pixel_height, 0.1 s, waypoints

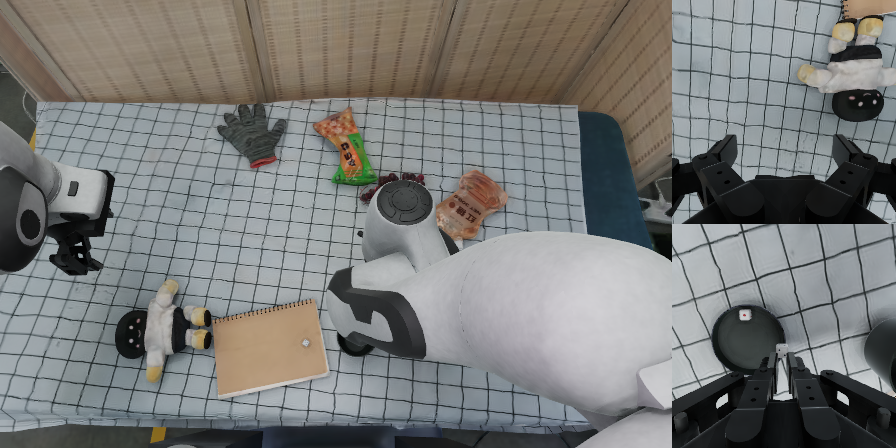R 84 811 228, 0 100 0, -38 0 -93, 9. L -394 681 250, 0 100 0, 1 0 -100, 85. Camera 874, 0 93 38, 100 0 0

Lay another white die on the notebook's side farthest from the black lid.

R379274063500500500501 L101240193500500500501
